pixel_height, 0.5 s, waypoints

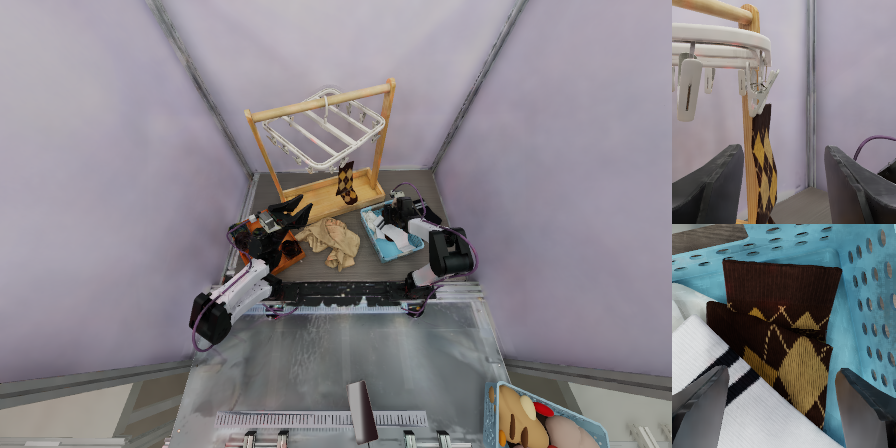R 259 890 549, -8 70 71, 99 -1 13, 59. L -126 548 408, 56 -64 52, 68 0 -73, 43. Camera 950, -3 86 50, 100 3 0

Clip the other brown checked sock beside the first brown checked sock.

R391217064502499501501 L304201402500500500501
